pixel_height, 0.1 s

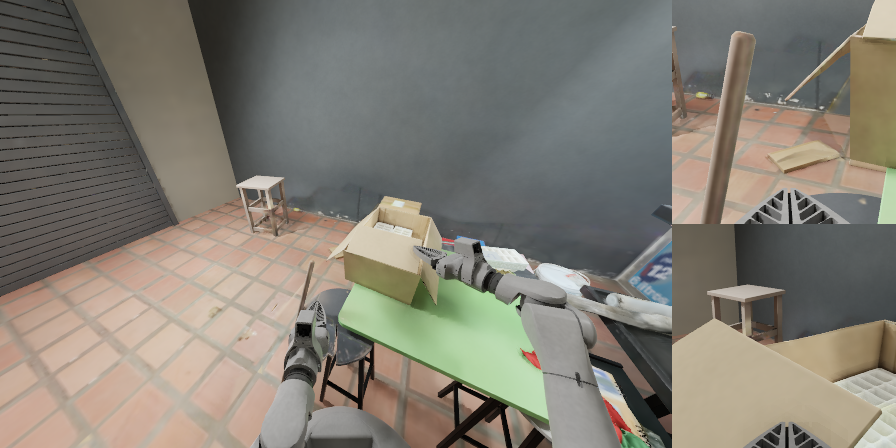R 301 438 565, -45 24 86, 89 0 46, 0. L -59 545 405, 6 31 95, 100 0 -6, 0. Base. Camera 664, 0 51 86, 100 0 0

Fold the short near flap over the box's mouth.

R417250217501500501500 L317305119500500500500 B500500500
